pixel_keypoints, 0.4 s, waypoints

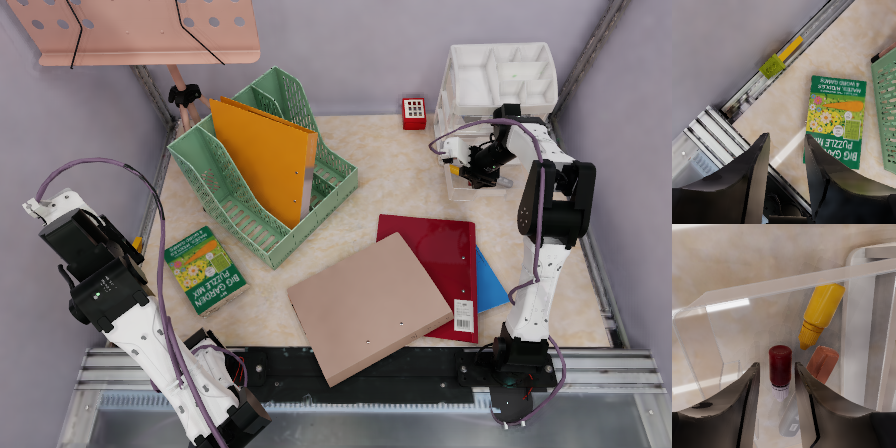R 362 -116 1085, -33 27 90, 17 -92 34, 33. L -397 59 734, -54 -21 81, 72 -62 32, 30. Camera 937, -4 -50 -87

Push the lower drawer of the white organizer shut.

R689386409650426424653391420 L286583500290538499268562502
